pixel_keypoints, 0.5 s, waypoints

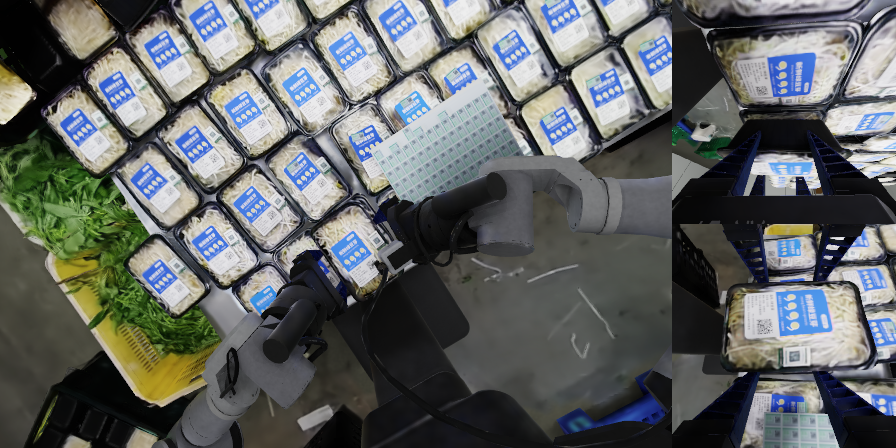R 98 30 699, -48 24 84, -57 -81 -9, 72. L -7 89 709, 27 -30 92, -57 -81 -10, 70. Camera 828, 0 12 -99

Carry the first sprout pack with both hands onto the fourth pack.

R593494509563542506540491507 L488595507494530505517579504
